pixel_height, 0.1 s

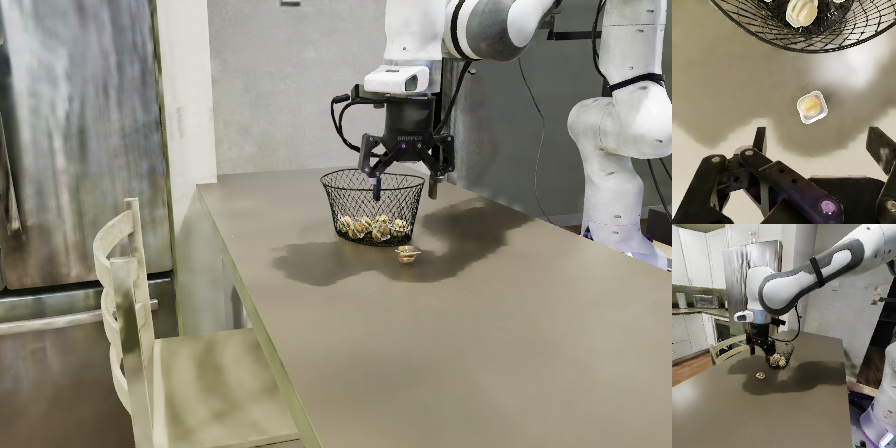R 108 226 955, -3 100 1, 98 3 17, 88. Camera 334, 0 27 96, 100 1 0

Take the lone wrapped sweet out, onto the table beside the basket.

R408194117499499496499
